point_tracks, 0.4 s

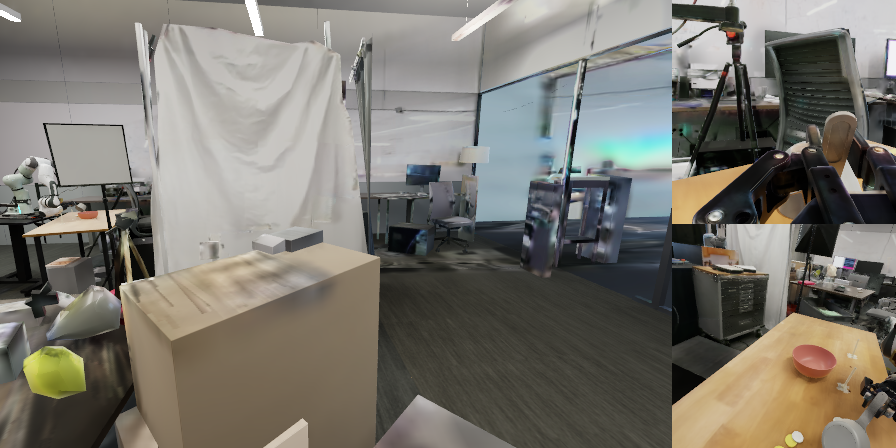R -2741 -224 3404, 15 -39 91, 99 2 -15, 20. Camera 615, 0 -98 -20
0: (63.7, 206.5, 3.294)
1: (72.5, 202.6, 3.407)
2: (75.7, 202.6, 3.401)

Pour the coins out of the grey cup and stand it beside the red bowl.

0: (63.4, 207.1, 3.295)
1: (72.9, 203.2, 3.406)
2: (74.5, 203.3, 3.403)
